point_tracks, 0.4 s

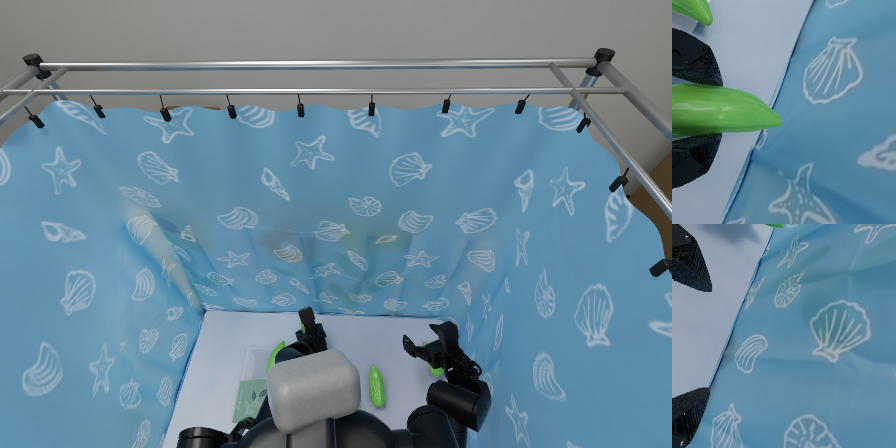R 269 354 1098, -29 -20 93, 93 -27 23, 92. L -109 408 1276, -21 3 98, 93 -29 21, 46. Camera 1313, -3 -64 -77
0: (436.8, 349.4, 0.986)
1: (401.2, 335.2, 1.085)
2: (430.6, 323.6, 1.111)
10: (312.6, 338.5, 1.158)
11: (316.1, 325.8, 1.283)
12: (300.1, 331.8, 1.269)

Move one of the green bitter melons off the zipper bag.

10: (315.0, 343.2, 1.197)
11: (315.7, 332.0, 1.319)
12: (305.1, 336.3, 1.309)
